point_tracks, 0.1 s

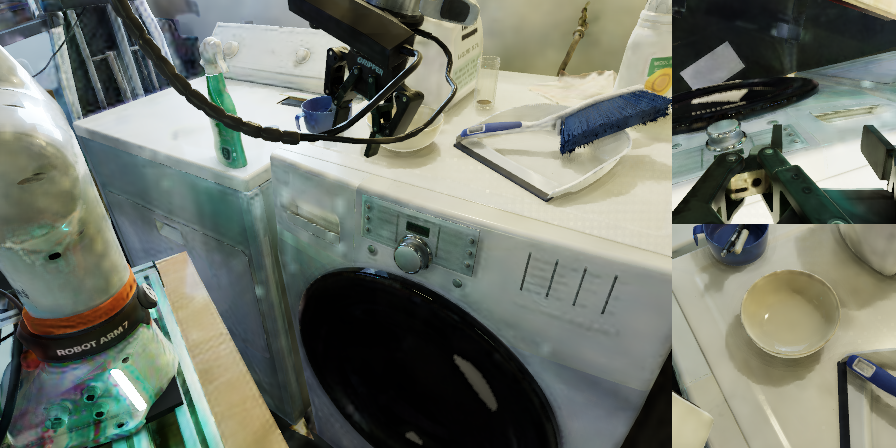R 25 -113 584, -21 74 64, -67 -59 46, 60. Camera 355, -7 -82 -56
0: (380.0, 48.6, 0.507)
1: (376.4, 154.3, 0.565)
2: (334.6, 124.0, 0.602)

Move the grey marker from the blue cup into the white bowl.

0: (394.3, 25.1, 0.581)
1: (378.1, 116.3, 0.647)
2: (343.1, 94.3, 0.662)
